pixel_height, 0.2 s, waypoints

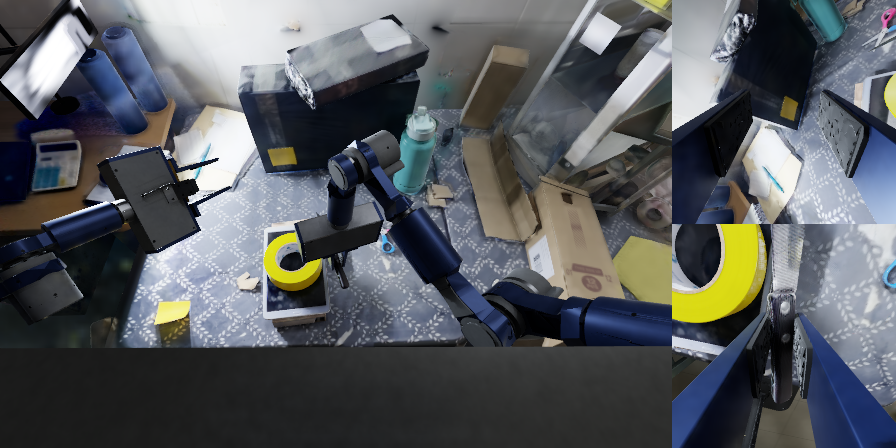R 3 645 310, -2 100 3, 95 1 33, 17. L -231 474 410, 52 41 75, 32 72 -61, 49. Base. Head 0 57. Camera 776, 0 84 54, 100 0 0

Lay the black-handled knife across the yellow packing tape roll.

R332261129501492500486 L216176302500500500501 B500500500 E500499
